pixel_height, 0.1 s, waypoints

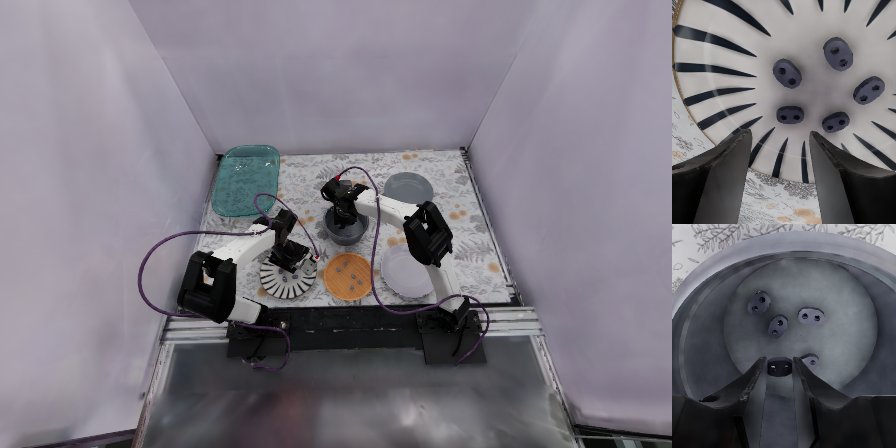R 3 888 536, -10 90 42, 99 7 8, 20. L -192 901 394, 18 98 -2, -49 7 -87, 45. Camera 941, -2 86 51, 100 2 0

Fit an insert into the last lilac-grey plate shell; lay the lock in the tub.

R345224031506504491480 L288260038500501500501
